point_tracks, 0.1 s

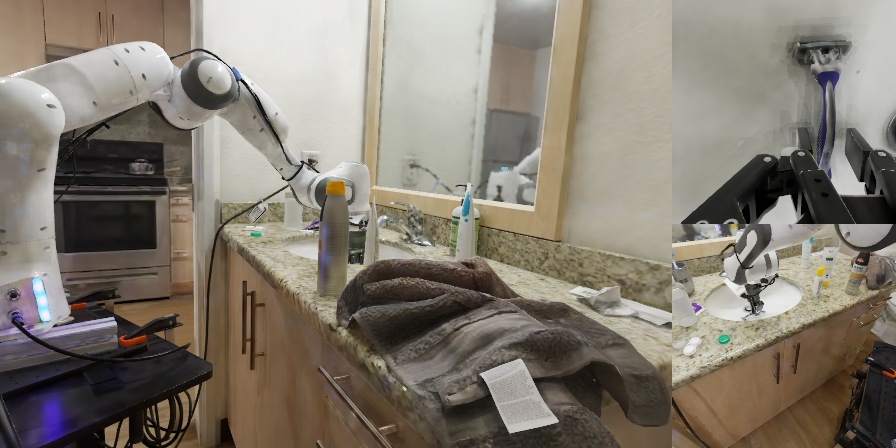R 52 174 1162, 0 99 17, 89 -8 44, 32. Camera 224, 4 -99 -15
0: (354.7, 244.0, 1.142)
1: (346.4, 286.6, 1.151)
2: (362.3, 284.0, 1.174)

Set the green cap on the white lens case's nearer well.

0: (347.5, 231.9, 1.139)
1: (339.0, 274.7, 1.147)
2: (354.8, 272.2, 1.172)
